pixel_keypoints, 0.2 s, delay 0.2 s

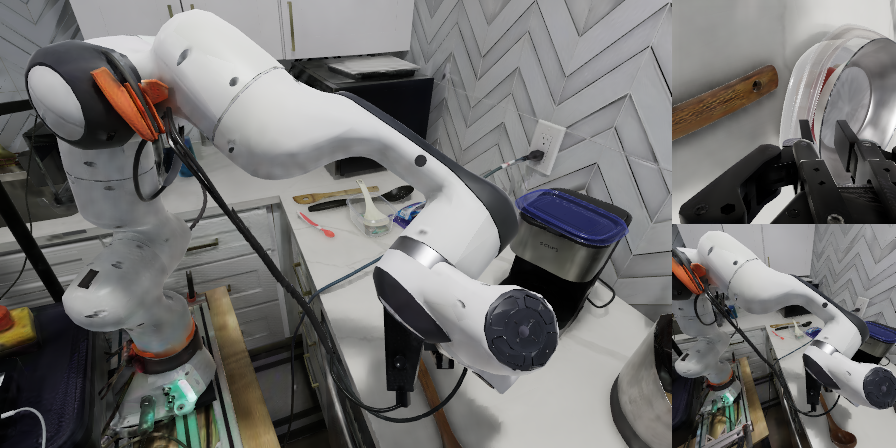R 172 184 624, 3 26 96, 0 -96 26, 23. Camera 582, -2 -82 -57

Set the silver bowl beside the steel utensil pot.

R612652500593658505592641495
